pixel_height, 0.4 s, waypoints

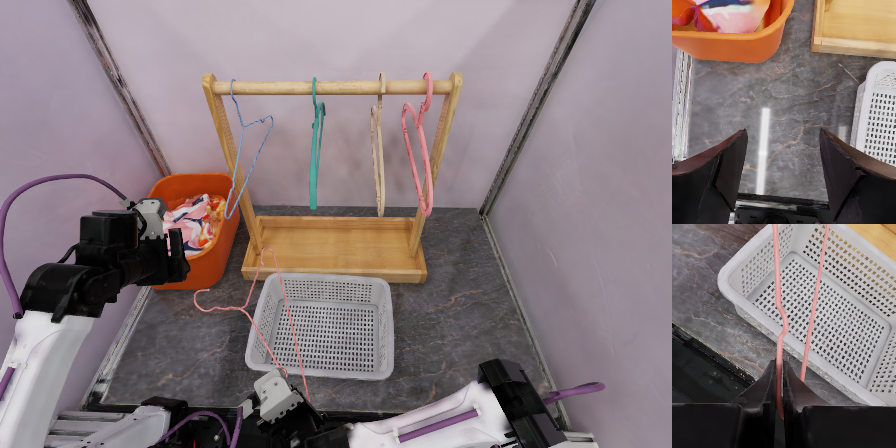R -94 648 172, -38 36 85, 84 -24 48, 4. L -356 536 383, -5 65 76, 100 1 6, 58. Camera 849, -1 73 68, 100 2 0

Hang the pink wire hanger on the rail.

R286381222498503506496 L150283298517494494499
